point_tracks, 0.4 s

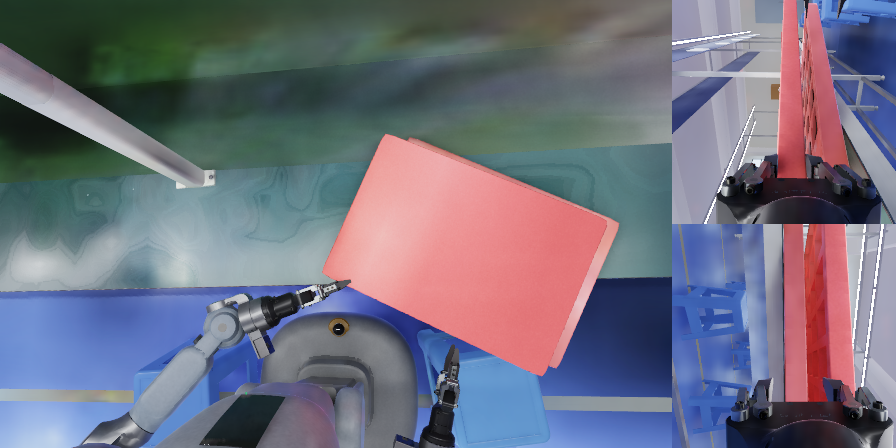R 260 280 939, 21 -97 9, -13 -12 -98, 54. L 25 127 934, 93 -36 -9, 14 12 98, 30. Camera 1008, -13 -13 -98
0: (444.0, 406.5, 0.927)
1: (452.0, 348.5, 0.975)
2: (456.9, 354.2, 0.902)
10: (297.0, 301.1, 0.944)
11: (348.8, 282.2, 0.958)
12: (346.2, 282.4, 0.909)

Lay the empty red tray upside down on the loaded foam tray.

0: (444.6, 407.2, 0.928)
1: (453.0, 349.3, 0.976)
2: (457.8, 355.0, 0.903)
10: (300.3, 300.0, 0.946)
11: (351.6, 281.9, 0.945)
12: (350.6, 282.0, 0.926)
